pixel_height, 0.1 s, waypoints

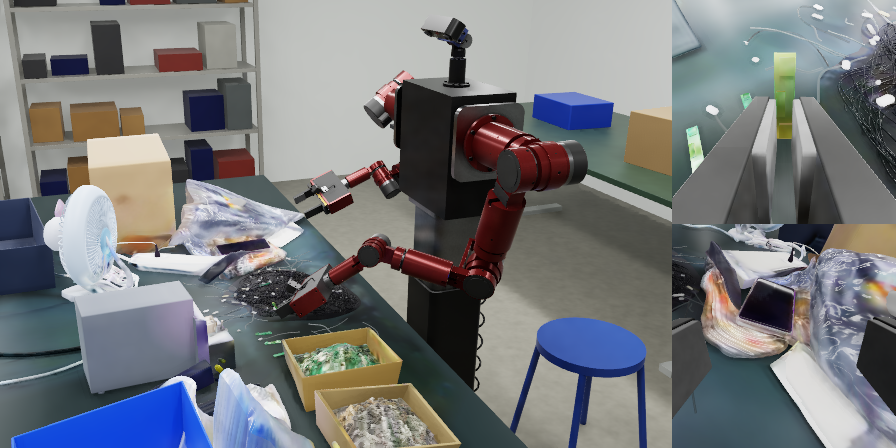R -106 748 2214, -87 39 -30, -42 -29 86, 78. L -132 828 1634, -77 61 16, 21 0 98, 7. Camera 884, 0 34 94, 100 0 0

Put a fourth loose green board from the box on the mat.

L284318033500500500496
